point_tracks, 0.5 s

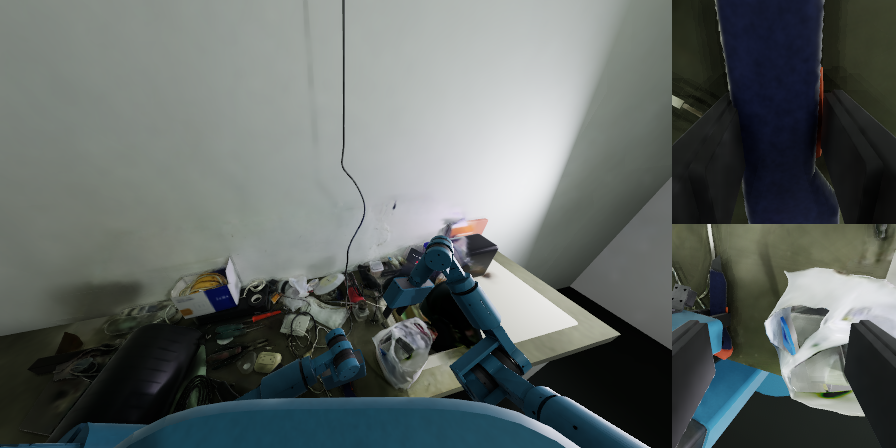R 197 306 649, -29 83 47, 89 6 45, 53. L 39 572 671, 14 86 50, 96 -24 14, 28. Base. Camera 866, -3 -85 -53
0: (409.5, 289.5, 0.593)
1: (384.8, 314.3, 0.633)
2: (400.7, 311.1, 0.666)
10: (343.0, 368.2, 0.612)
11: (353.4, 381.9, 0.675)
12: (340.6, 386.7, 0.668)
base: (0.000, 0.000, 0.000)

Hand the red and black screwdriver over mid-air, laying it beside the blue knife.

0: (409.6, 289.5, 0.593)
1: (384.9, 314.4, 0.633)
2: (400.7, 311.1, 0.666)
10: (343.2, 369.5, 0.613)
11: (355.1, 382.5, 0.677)
12: (339.5, 388.4, 0.668)
